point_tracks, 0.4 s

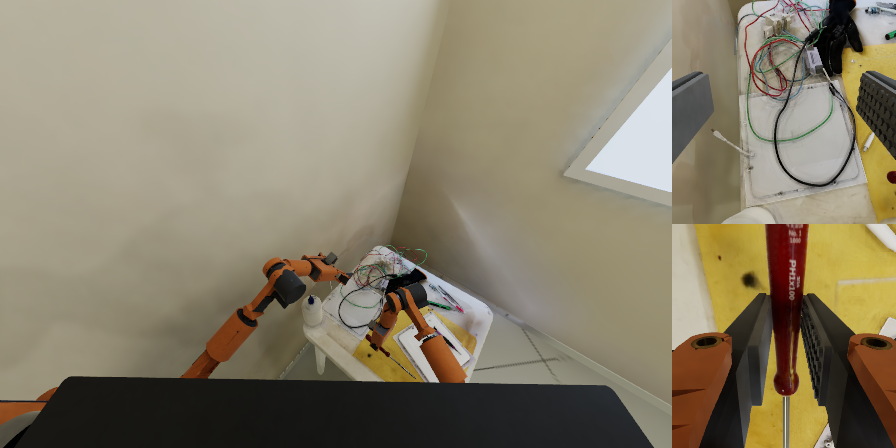R 154 442 837, 0 72 70, 67 -52 53, 16. L 24 155 800, 51 17 84, 69 50 -52, 73. Base. Camera 974, -1 -72 -70
0: (382.6, 332.2, 0.753)
1: (375.1, 348.8, 0.827)
2: (380.7, 341.0, 0.846)
10: (323.6, 268.3, 0.699)
11: (352.4, 276.5, 0.776)
12: (333.7, 260.6, 0.824)
base: (0.000, 0.000, 0.000)

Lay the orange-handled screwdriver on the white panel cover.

0: (384.9, 332.0, 0.752)
1: (378.3, 347.0, 0.830)
2: (381.3, 342.6, 0.841)
